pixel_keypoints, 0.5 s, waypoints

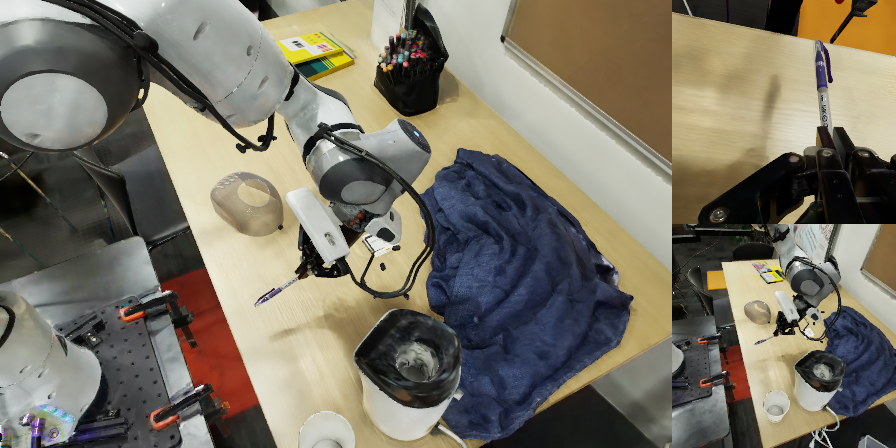R -61 88 913, -51 64 58, -52 -76 38, 8. Camera 904, 0 -63 -78

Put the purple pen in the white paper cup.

R487620193479667273468654265
